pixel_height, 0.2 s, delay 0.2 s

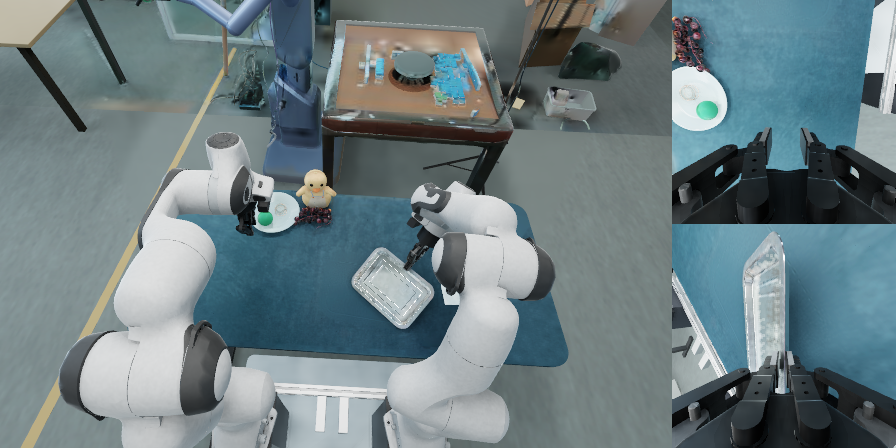R 273 1114 585, -43 80 -41, 57 59 57, 7. L -231 874 582, 0 100 -1, -5 -1 -100, 30. Camera 1212, 2 83 56, 100 -2 0

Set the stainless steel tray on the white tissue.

R409262112487512512493 L251226337500500500499
